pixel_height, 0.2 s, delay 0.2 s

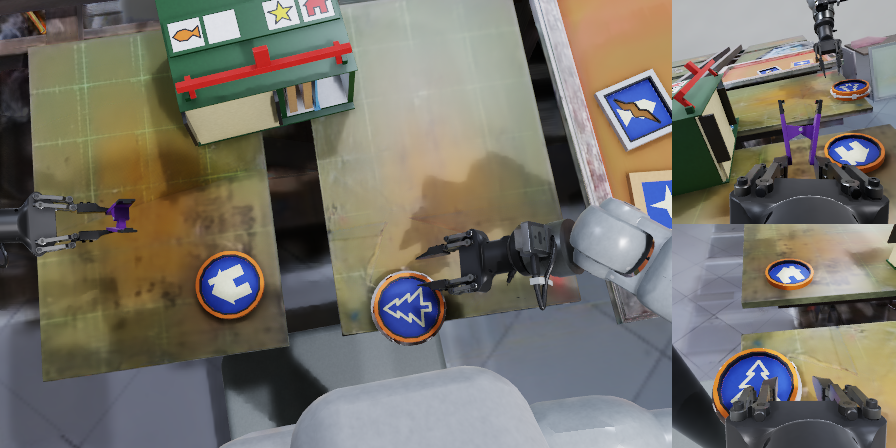R 136 1083 191, -70 71 -3, -5 -1 100, 42. L -338 1024 257, 91 38 14, 9 17 -98, 30. Camera 1153, 0 97 24, 100 0 0

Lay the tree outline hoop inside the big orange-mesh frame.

R414274046499501501482 L112221129500500500470
